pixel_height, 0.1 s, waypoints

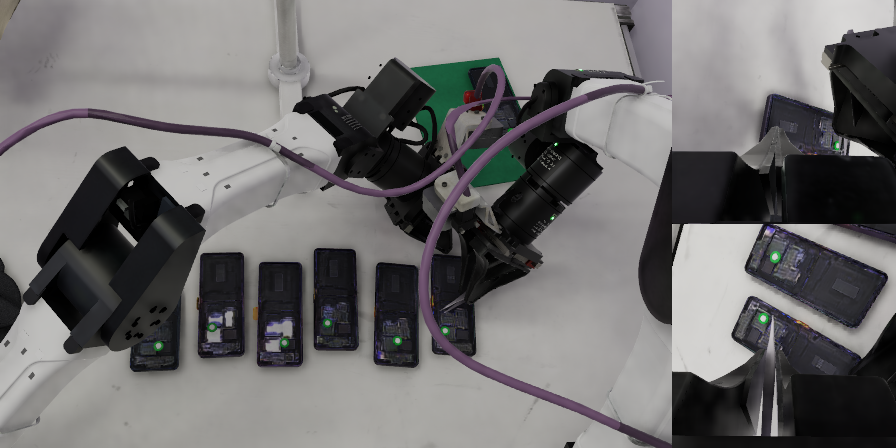R 228 668 251, -56 65 -51, -39 33 86, 8. L 211 682 320, 83 50 -25, 11 -58 -81, 0. Camera 722, 10 89 44, 99 -11 0

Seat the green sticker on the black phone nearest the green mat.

R467293050501500500492 L444249035499499501500
